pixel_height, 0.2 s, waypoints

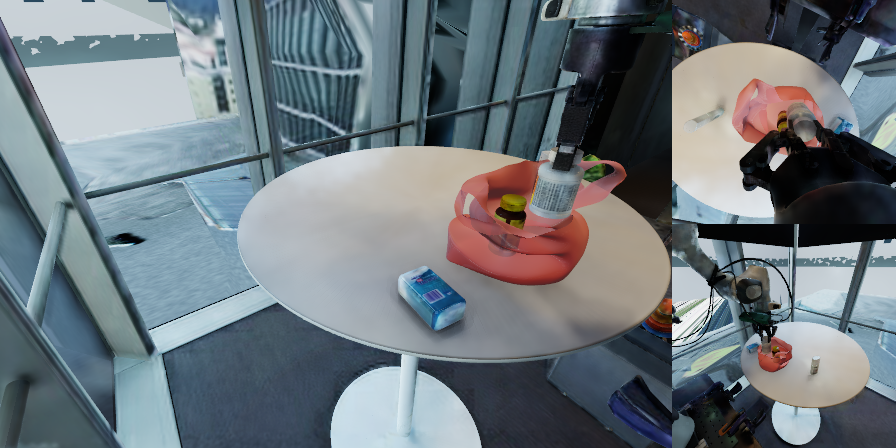R 321 174 451, -2 100 -2, -62 -2 -78, 40. Camera 375, -3 51 86, 100 5 0

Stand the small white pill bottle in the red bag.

R559182163502500499460
